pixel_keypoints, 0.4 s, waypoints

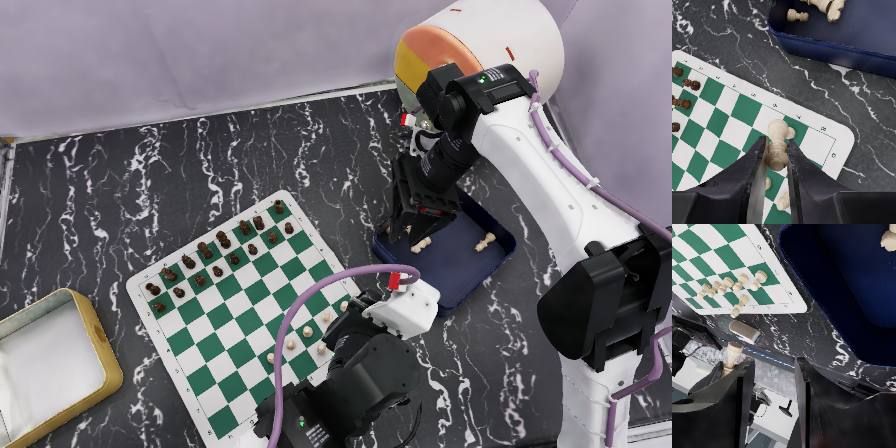R 102 11 664, -42 55 73, 90 16 39, 30. L 37 114 615, 26 -56 79, 84 53 11, 14. Camera 754, 0 -40 -92

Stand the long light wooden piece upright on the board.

R622428538570509532586493542 L419765467465724499454709512
